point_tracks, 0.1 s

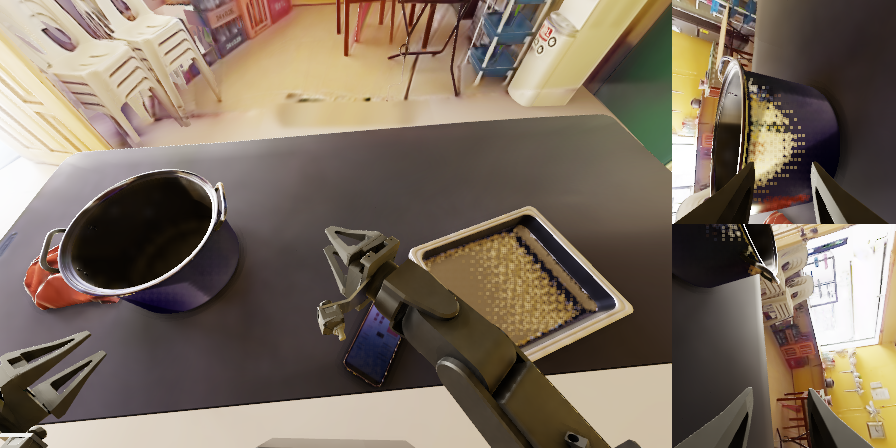R -5 28 400, -70 -50 51, 8 -76 -64, 38. L -354 178 372, 48 -45 76, 12 89 45, 39. Camera 564, -3 -55 -84
0: (397.2, 292.0, 0.339)
1: (331.6, 255.3, 0.418)
2: (334.1, 228.1, 0.381)
10: (-46.1, 440.0, 0.281)
11: (98.4, 362.9, 0.385)
12: (75.6, 335.1, 0.359)

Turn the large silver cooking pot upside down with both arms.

0: (386.6, 282.8, 0.346)
1: (323.9, 252.2, 0.427)
2: (321.3, 226.6, 0.389)
10: (-76.8, 434.9, 0.284)
11: (74.0, 358.2, 0.388)
12: (50.6, 332.2, 0.359)
